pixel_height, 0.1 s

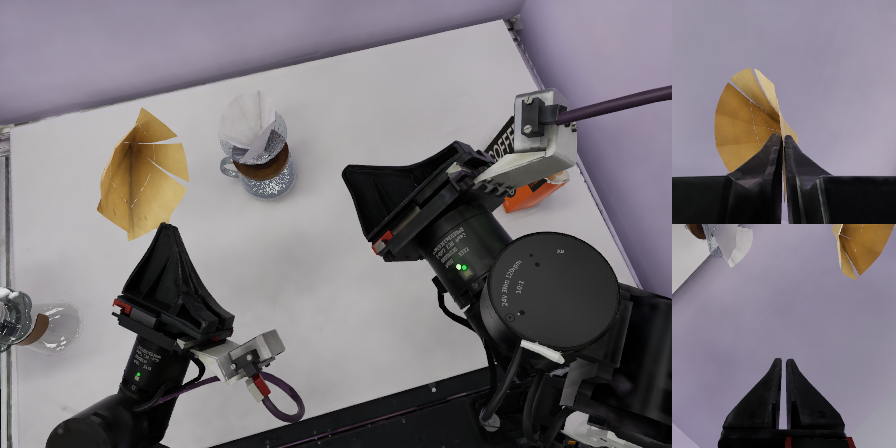R 22 341 162, -45 18 87, -66 -72 -20, 3. L -169 423 130, 34 -30 89, 25 94 22, 1. Camera 781, 0 95 32, 100 0 0

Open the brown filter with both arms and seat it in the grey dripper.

R336168442500506506499 L217226362499511524499
